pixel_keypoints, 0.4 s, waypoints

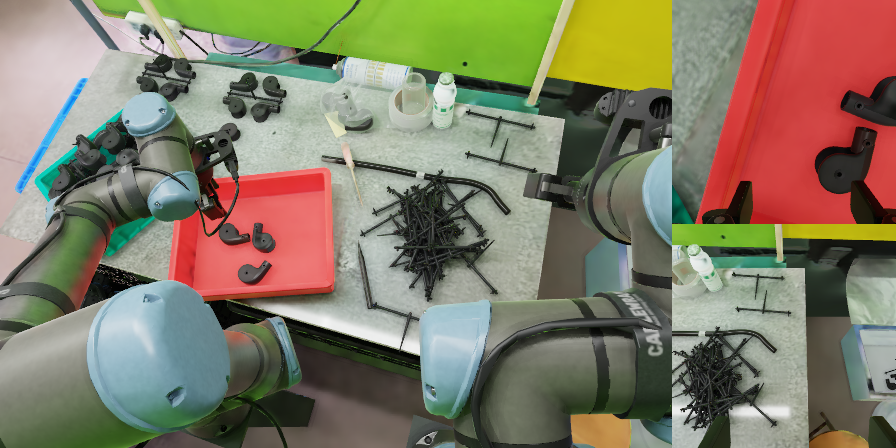R 299 -32 564, 26 -7 96, 95 21 -24, 88. L -251 -50 1004, 14 39 91, 35 84 -41, 67. Camera 957, -15 -39 -91

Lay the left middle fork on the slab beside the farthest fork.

L370474530394534529391485525
